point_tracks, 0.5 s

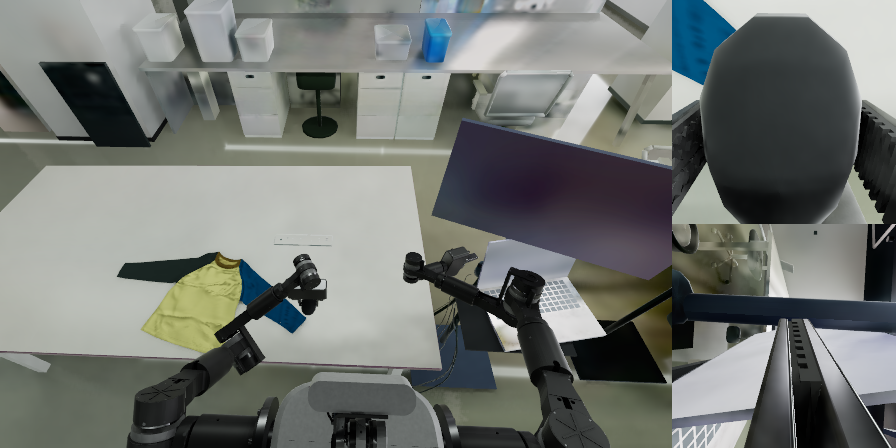R 530 127 1258, 92 -22 31, 9 -67 -73, 0. L -104 301 1251, 1 64 76, 100 2 -3, 60. Camera 1336, -1 -64 -77
0: (447.9, 264.9, 1.220)
1: (472.2, 258.3, 1.265)
2: (474.3, 255.2, 1.250)
10: (306.3, 286.8, 1.160)
11: (319.2, 302.6, 1.250)
12: (298.5, 302.1, 1.253)

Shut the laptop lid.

0: (455.5, 264.0, 1.220)
1: (479.4, 257.5, 1.266)
2: (481.5, 254.4, 1.251)
10: (307.0, 287.0, 1.159)
11: (319.2, 302.7, 1.250)
12: (299.9, 302.0, 1.253)
